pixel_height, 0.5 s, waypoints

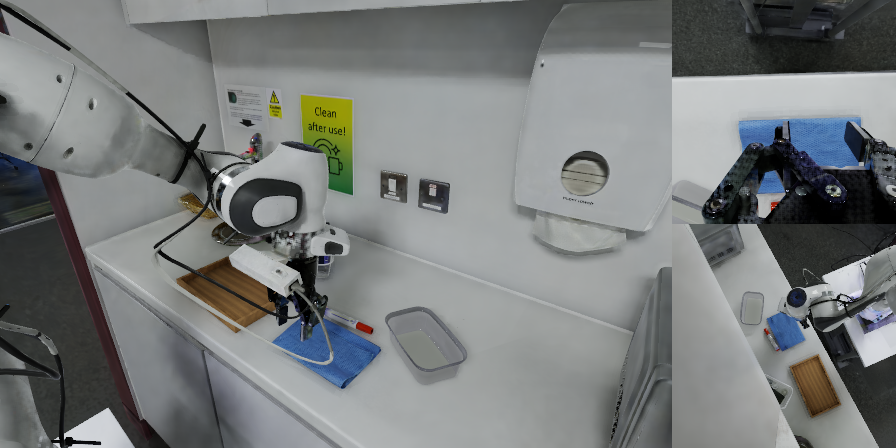R -89 497 584, -9 99 -6, -76 -3 65, 59. Camera 604, -1 44 90, 100 2 0

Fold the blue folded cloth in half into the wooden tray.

R336331097513500503494
